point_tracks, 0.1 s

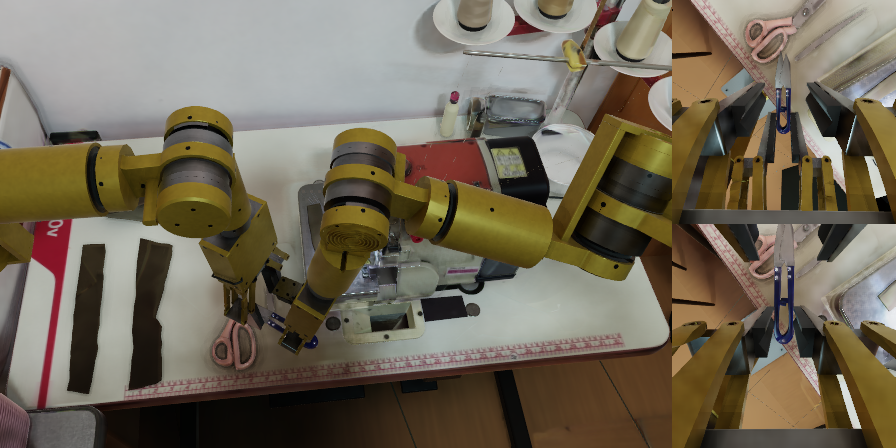R -54 158 897, -19 41 89, 48 -76 45, 21. L -102 117 886, 7 53 84, 48 -76 44, 44. Camera 986, 0 -50 -86
0: (311.6, 308.5, 0.790)
1: (291.7, 343.6, 0.888)
2: (305.7, 320.4, 0.906)
10: (250.1, 265.4, 0.784)
11: (277.1, 287.0, 0.900)
12: (253.8, 323.1, 0.872)

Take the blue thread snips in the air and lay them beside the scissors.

0: (311.5, 308.4, 0.790)
1: (295.3, 337.6, 0.892)
2: (302.2, 326.2, 0.901)
10: (250.0, 268.0, 0.789)
11: (277.1, 288.9, 0.904)
12: (253.5, 325.2, 0.876)
